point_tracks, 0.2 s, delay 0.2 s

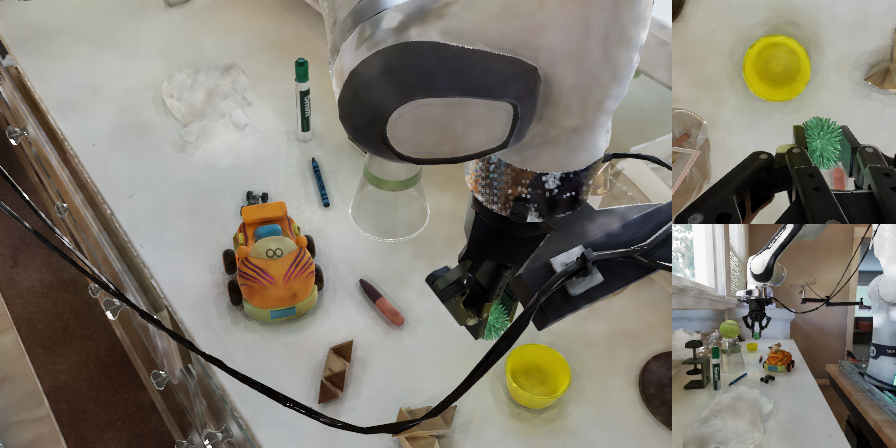R 135 81 629, 1 67 74, -88 36 -31, 29. Camera 603, 0 -69 -73
0: (512.8, 225.1, 0.540)
1: (511.6, 305.0, 0.636)
2: (466.4, 327.4, 0.621)

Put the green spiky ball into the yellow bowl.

0: (575.0, 252.6, 0.536)
1: (551.6, 338.4, 0.626)
2: (533.3, 347.7, 0.620)
